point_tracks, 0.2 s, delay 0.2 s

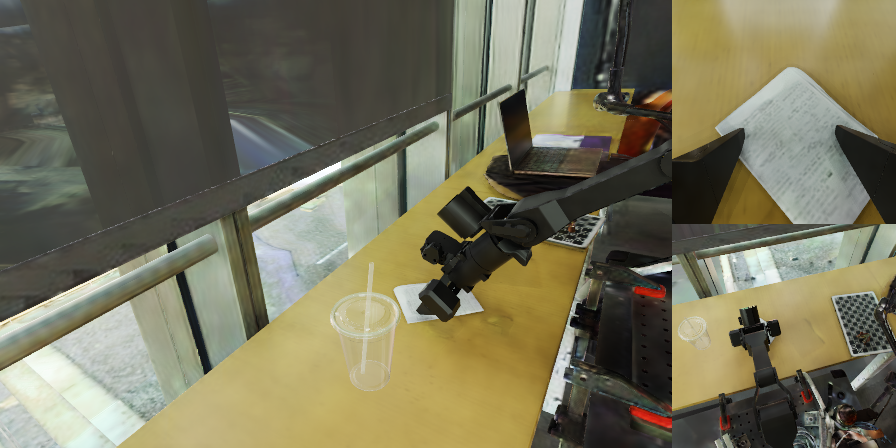R 182 136 761, -42 58 70, 58 -42 70, 85. Camera 473, -9 -91 -41
0: (474.7, 264.1, 0.677)
1: (420.3, 312.4, 0.724)
2: (443.6, 281.8, 0.798)

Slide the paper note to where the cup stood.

0: (448.6, 280.1, 0.650)
1: (391.4, 329.9, 0.689)
2: (413.2, 294.6, 0.769)
